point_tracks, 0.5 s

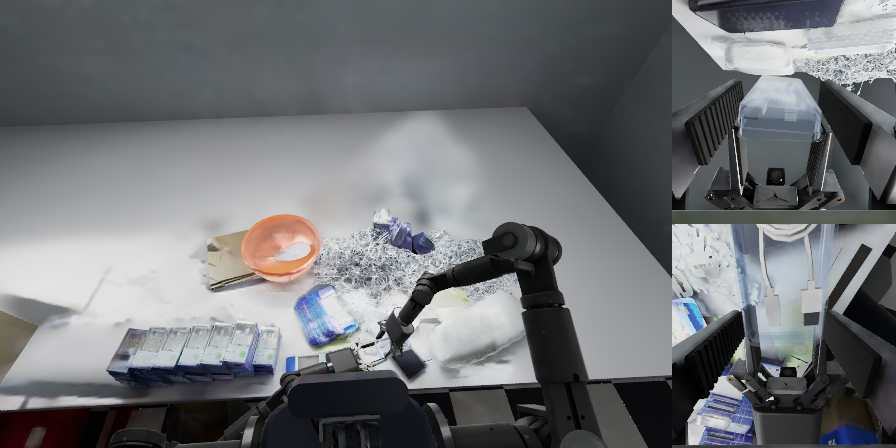R 162 423 1177, -23 68 70, 34 73 -59, 61. L 156 443 1197, 90 -13 41, -38 -68 63, 58. Camera 1280, -1 -67 -74
0: (395.3, 331.0, 1.093)
1: (378.2, 336.2, 1.201)
2: (388.3, 358.5, 1.153)
10: (350.3, 360.9, 1.148)
11: (375.7, 340.8, 1.222)
12: (386.1, 361.1, 1.173)

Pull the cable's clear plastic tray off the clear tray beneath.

0: (395.6, 330.7, 1.090)
1: (379.1, 337.4, 1.195)
2: (387.7, 356.8, 1.153)
10: (349.7, 361.1, 1.150)
11: (375.7, 343.3, 1.221)
12: (384.0, 359.2, 1.182)
